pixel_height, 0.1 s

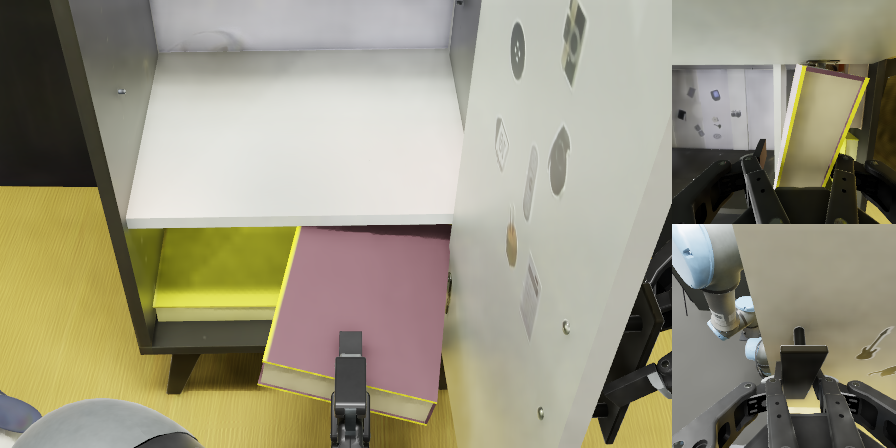R 182 489 348, -77 64 -6, -8 -1 100, 32. L 14 721 521, 1 -4 100, 1 100 4, 62. Camera 1013, 0 72 70, 100 0 0

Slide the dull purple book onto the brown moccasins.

R617366524500500500468 L351359292500500500460
